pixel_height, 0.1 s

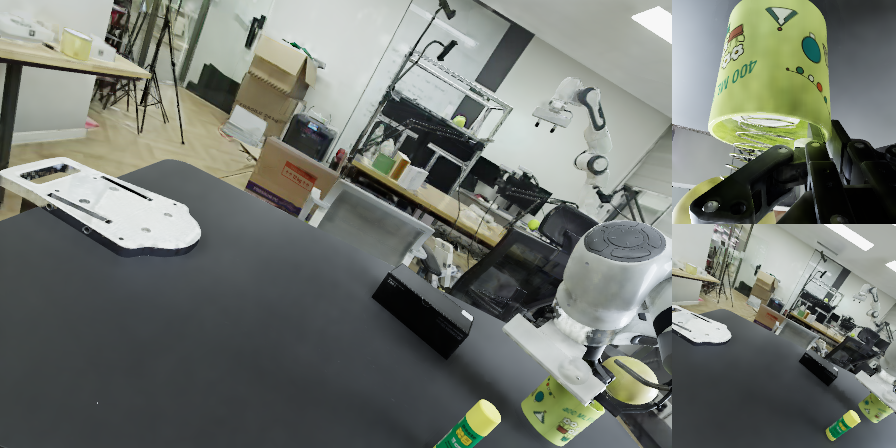R 590 235 451, 62 72 30, -49 6 87, 8. Camera 355, 19 35 92, 88 -47 0

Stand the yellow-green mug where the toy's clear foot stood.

R572360138501494497492
